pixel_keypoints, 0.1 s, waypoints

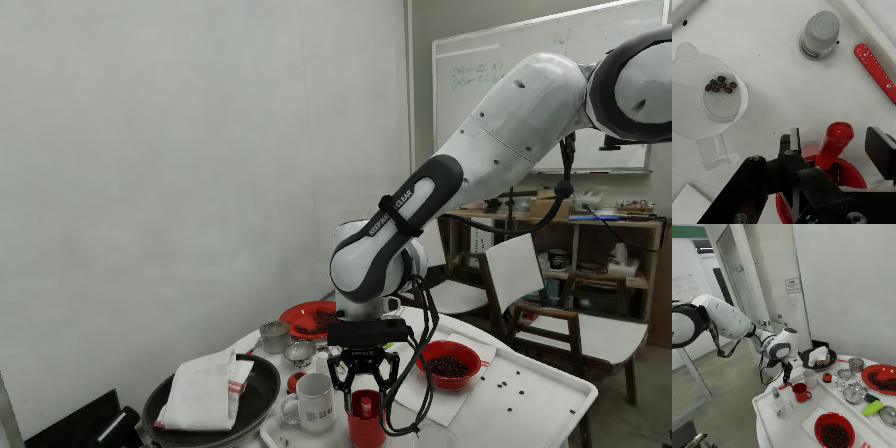R 56 339 676, 6 100 -3, -100 6 5, 50. Camera 628, -7 -97 -24

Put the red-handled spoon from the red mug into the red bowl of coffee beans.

R527675500548771501513772500
